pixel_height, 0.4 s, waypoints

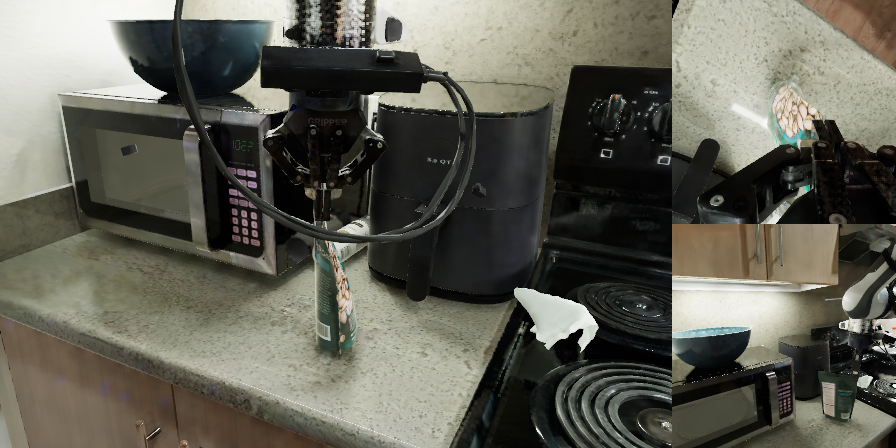R -15 190 559, -4 100 8, -100 -4 -6, 4. Camera 402, 0 35 94, 100 0 0

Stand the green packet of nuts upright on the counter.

R323215203498500503496
